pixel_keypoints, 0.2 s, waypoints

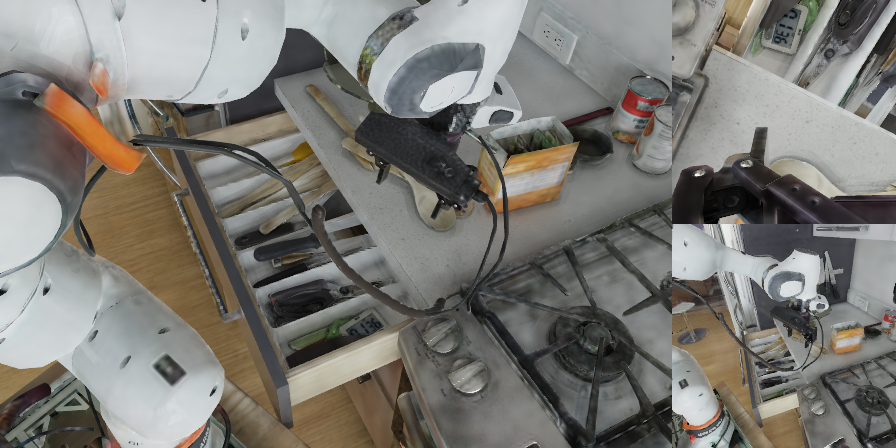R 103 -36 825, -14 59 80, -80 -54 26, 86. Camera 762, 1 -66 -75

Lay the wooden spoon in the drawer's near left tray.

R594368517591473523553440507
